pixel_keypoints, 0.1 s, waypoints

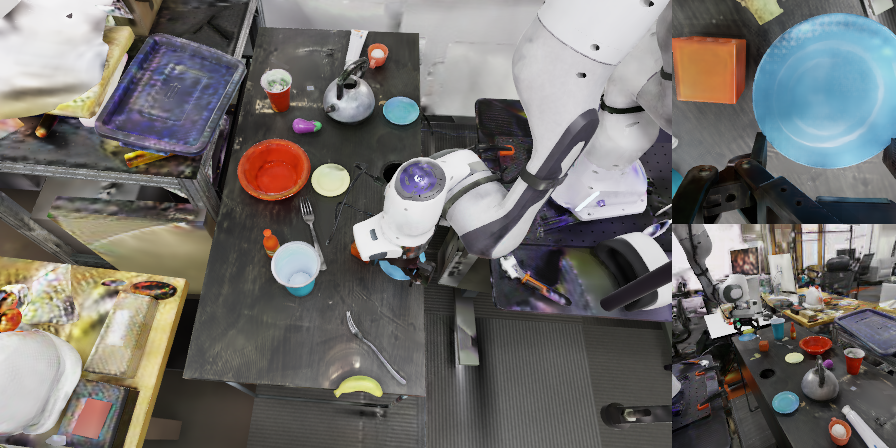R 120 101 910, 0 47 88, 85 47 -25, 83. Camera 943, -1 -45 -90

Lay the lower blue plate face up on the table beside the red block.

R554575553532586548566620551
